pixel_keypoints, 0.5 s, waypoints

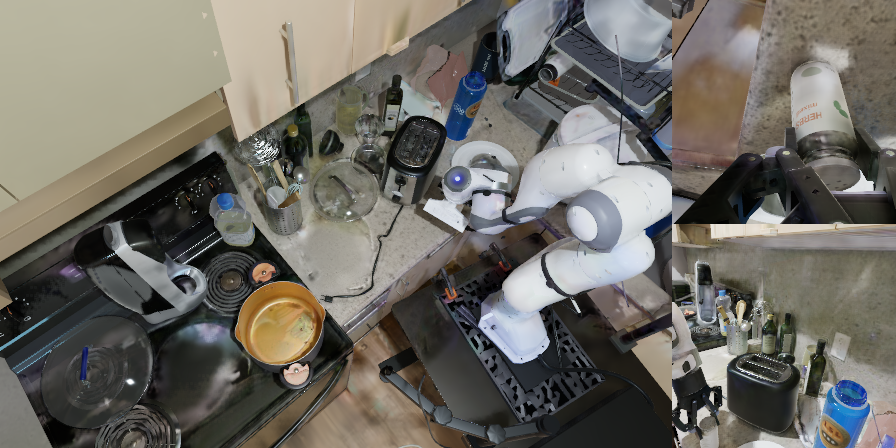R 402 -84 1520, 27 10 96, -80 -53 28, 45. Camera 1344, 1 -46 -89

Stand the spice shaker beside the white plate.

R622454501634472499611452503
